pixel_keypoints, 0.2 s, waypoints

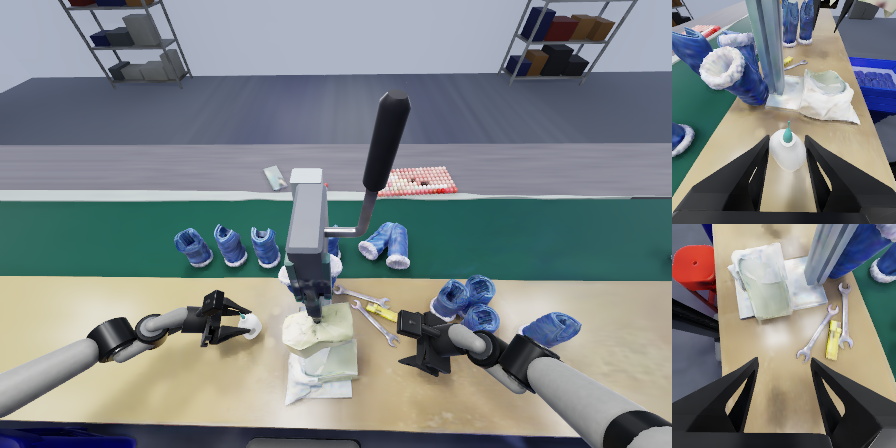R 155 274 582, -58 43 69, 22 -74 64, 63. L -222 240 638, 87 21 46, 16 74 -65, 42. Camera 739, -2 -65 -76

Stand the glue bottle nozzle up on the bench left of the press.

R611647550566688547569632549 L359623534411631556410620513
